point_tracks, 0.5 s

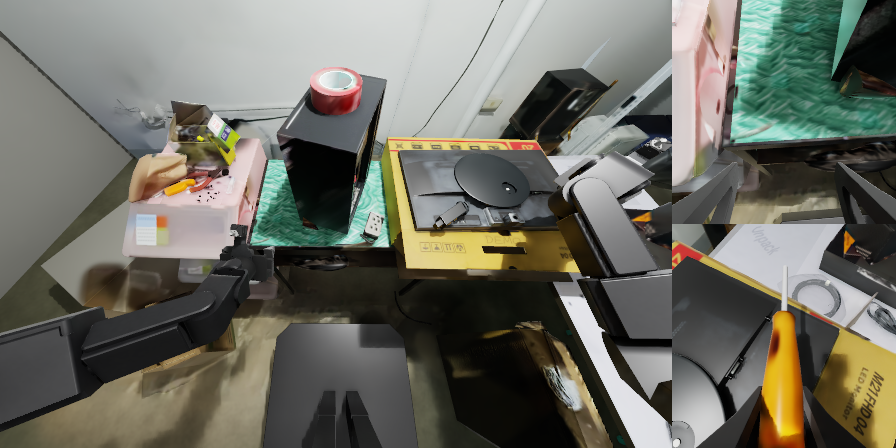R 562 -71 489, 61 5 79, 49 76 -43, 26. L -202 67 561, 6 -35 93, 100 6 -4, 67. Base. Camera 626, 1 -49 -87
0: (600.3, 182.5, 0.394)
1: (571.6, 186.1, 0.499)
2: (591.4, 200.1, 0.479)
10: (236.8, 275.8, 0.449)
11: (275.5, 250.5, 0.560)
12: (242.9, 248.3, 0.563)
base: (0.000, 0.000, 0.000)

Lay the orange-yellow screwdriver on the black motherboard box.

0: (600.2, 182.5, 0.395)
1: (576.9, 190.0, 0.493)
2: (585.8, 196.2, 0.485)
10: (236.8, 275.7, 0.449)
11: (275.7, 250.4, 0.560)
12: (242.8, 248.2, 0.563)
base: (0.001, -0.025, -0.028)
